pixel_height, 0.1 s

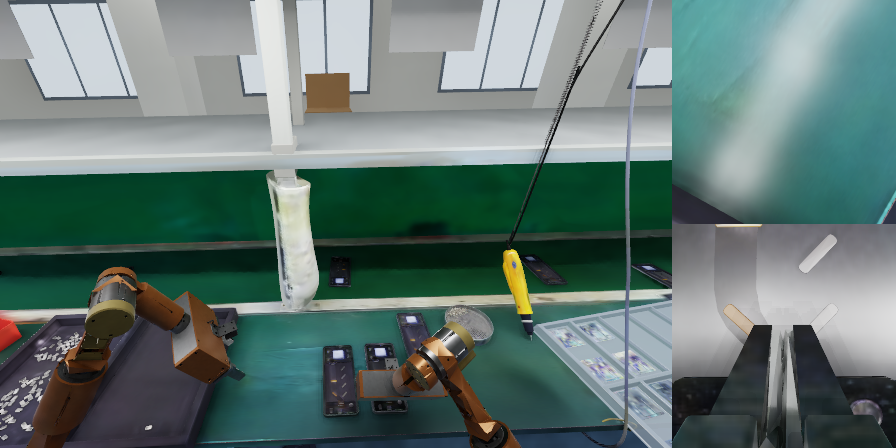R 109 629 362, -2 91 42, 100 2 2, 0. L -227 522 375, 35 91 22, 52 0 -85, 84. Base. Camera 660, -1 48 88, 100 2 0

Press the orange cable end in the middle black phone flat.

R389392026500500500500 L233357139 B500500500
